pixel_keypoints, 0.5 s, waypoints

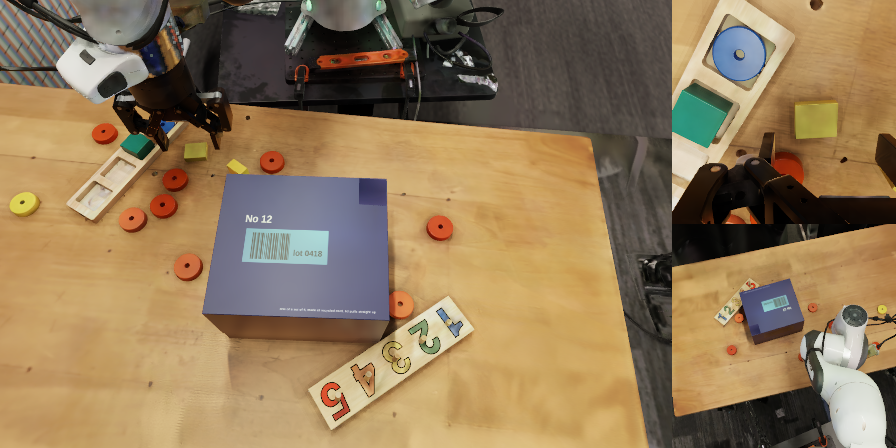R -213 -119 638, 1 44 90, 100 -3 1, 70. Camera 556, 1 -45 -89

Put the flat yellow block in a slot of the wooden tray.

R339301538335388530396384533
